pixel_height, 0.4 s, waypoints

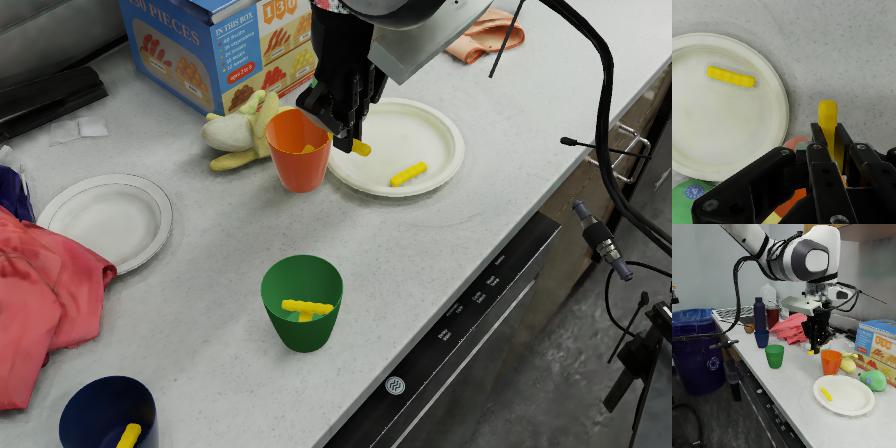R 12 495 542, -1 100 -2, -63 -2 -78, 12. Camera 612, 0 76 65, 100 0 0

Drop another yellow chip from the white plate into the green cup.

R304250119503502499488
